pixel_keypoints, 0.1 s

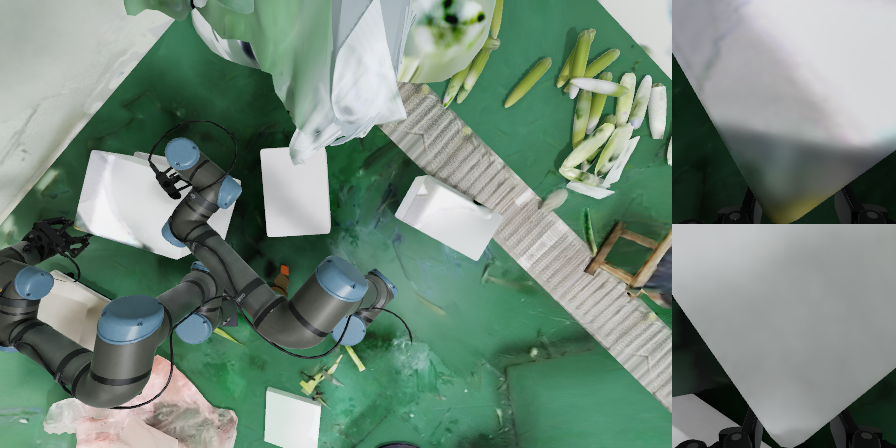R -438 -132 1121, -26 12 96, -59 -81 -6, 48. L -816 11 1140, 28 -40 87, 64 76 13, 52. Camera 1565, 0 10 -99

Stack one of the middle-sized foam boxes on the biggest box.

R359425503369451502358428503 L216529505260514504246494505
